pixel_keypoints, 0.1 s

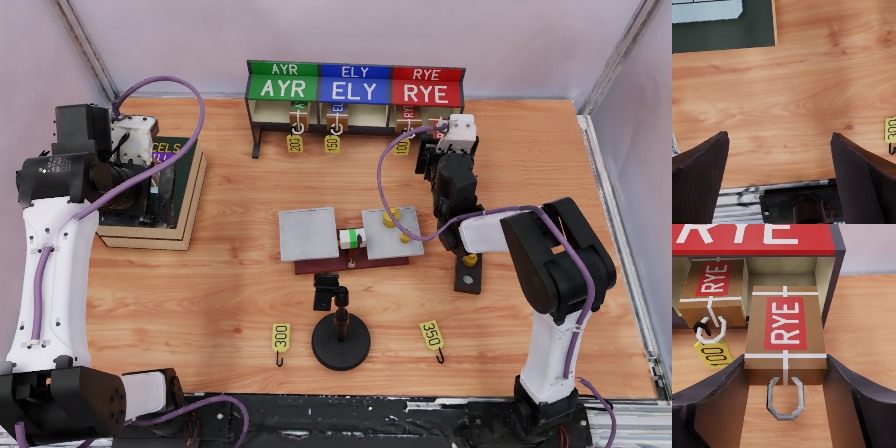R 211 -156 1056, 7 -81 58, 100 5 -5, 52. L -303 -15 841, 7 0 100, 99 12 -6, 74. Camera 965, 0 -50 -86

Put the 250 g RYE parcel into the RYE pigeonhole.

R607451503590381502619383503 L274483500339491500284481500
